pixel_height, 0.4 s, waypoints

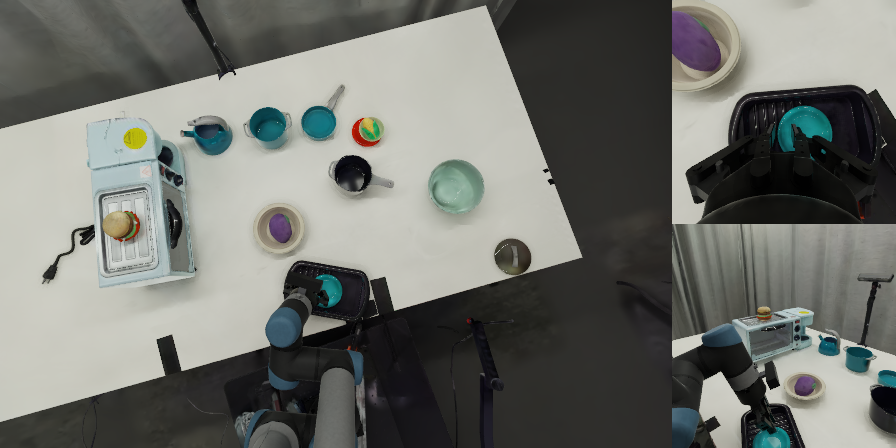R -73 1101 -15, 17 94 31, 96 -8 -27, 27. Camera 1138, 0 99 16, 100 0 0

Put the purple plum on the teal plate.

R312286058500500500499
